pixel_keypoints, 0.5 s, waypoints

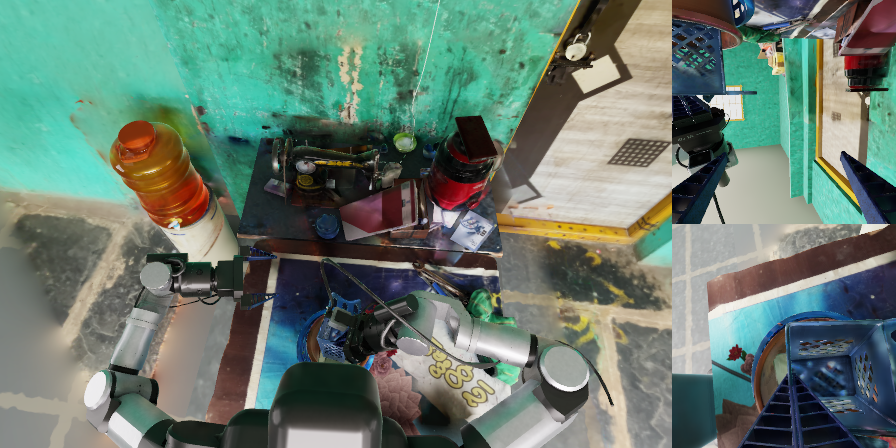R 0 303 1032, -65 34 68, 27 -73 63, 2. L -160 135 1062, 96 1 26, -13 -86 49, 103. Camera 1274, -1 -50 -87

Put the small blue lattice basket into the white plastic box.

R532674537500688537501680532 L392579500438544502440612498
